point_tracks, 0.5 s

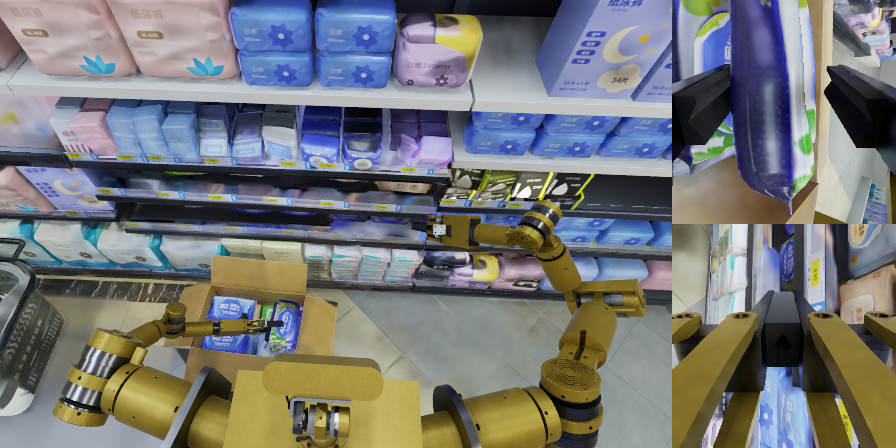R 246 6 1197, -46 -7 89, 4 -100 -5, 0. L -221 383 1486, 85 10 52, 51 -43 -74, 58. Camera 1728, 0 -56 -83
0: (445.4, 229.2, 1.091)
1: (417.3, 229.4, 1.198)
2: (417.7, 222.8, 1.197)
10: (246.4, 327.4, 1.423)
11: (281.5, 323.5, 1.457)
12: (273.1, 328.6, 1.515)

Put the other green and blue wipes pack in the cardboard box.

0: (445.5, 229.2, 1.091)
1: (417.4, 229.4, 1.198)
2: (417.7, 222.8, 1.197)
10: (243.4, 327.2, 1.421)
11: (279.5, 324.0, 1.460)
12: (266.2, 329.4, 1.529)
